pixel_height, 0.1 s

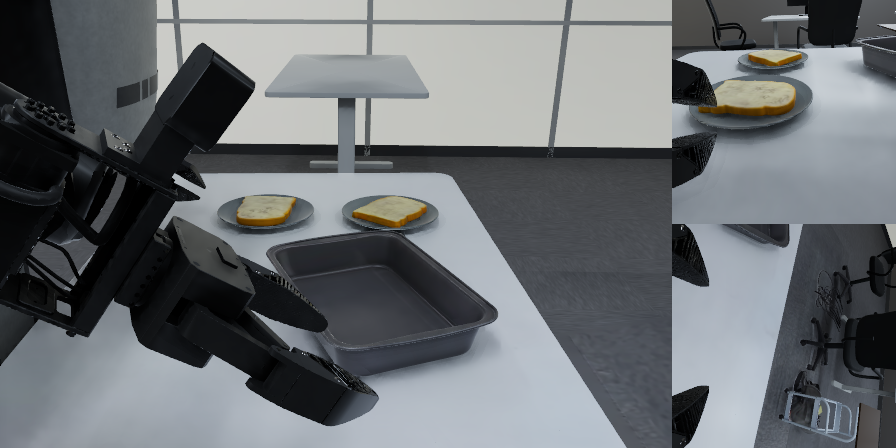R 14 259 388, 75 59 30, 35 3 -94, 92. L -291 421 1282, 86 50 -3, -50 86 1, 23. Camera 478, 0 36 93, 100 0 0

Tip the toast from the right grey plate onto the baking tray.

L199193053500500500499
